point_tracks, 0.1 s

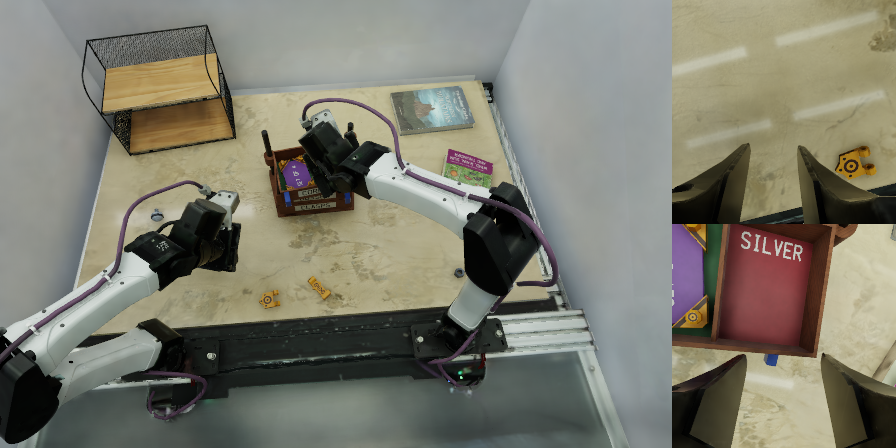R 15 -109 890, -6 -29 96, 90 -43 -7, 63. L -242 68 880, 11 -10 99, 98 16 -9, 40. Camera 902, -1 -47 -88
0: (347.6, 185.6, 0.775)
1: (326.1, 183.3, 0.893)
2: (359.5, 166.9, 0.887)
10: (201.5, 266.2, 0.761)
11: (238.7, 257.5, 0.877)
12: (212.8, 252.8, 0.883)

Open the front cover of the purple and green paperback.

0: (364.5, 189.8, 0.764)
1: (348.2, 180.3, 0.883)
2: (378.3, 163.8, 0.866)
10: (201.5, 266.1, 0.762)
11: (238.8, 257.5, 0.877)
12: (212.8, 252.9, 0.883)
